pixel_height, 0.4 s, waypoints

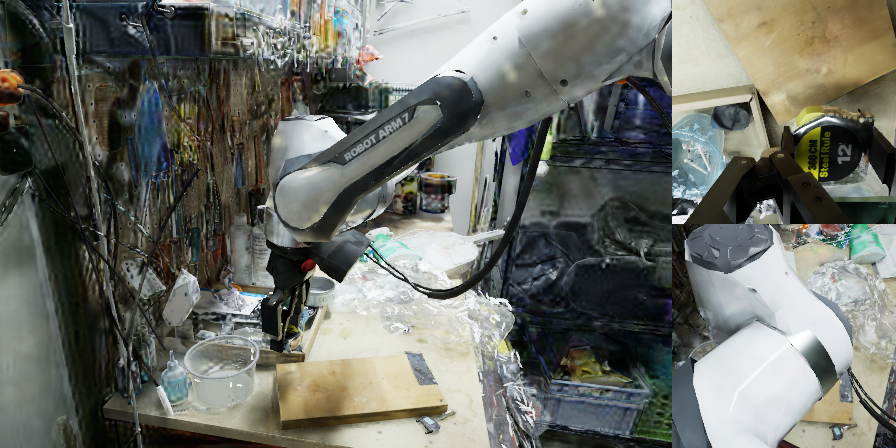R -74 404 633, -10 100 1, -32 -2 -95, 54. Camera 506, 1 32 95, 100 -2 0

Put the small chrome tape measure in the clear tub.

R241334106501451506460
